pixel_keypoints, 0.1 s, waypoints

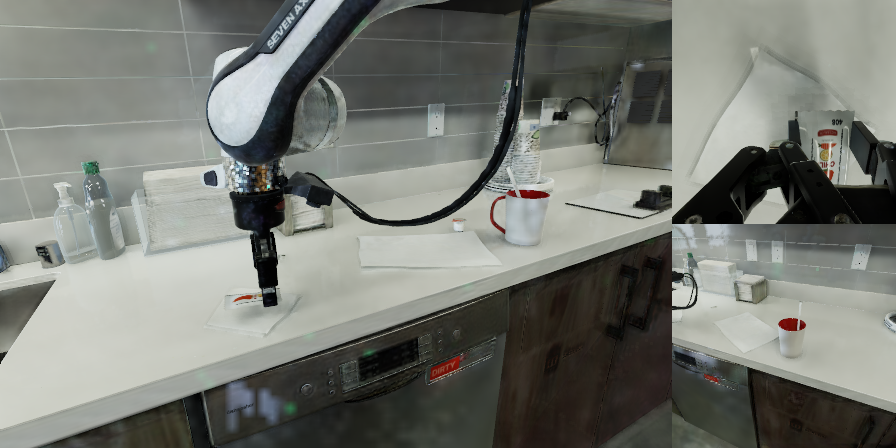R -107 108 561, 5 95 30, 25 28 -93, 41. Camera 314, -5 -95 -31

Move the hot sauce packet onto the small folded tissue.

R425513513432614480433623547
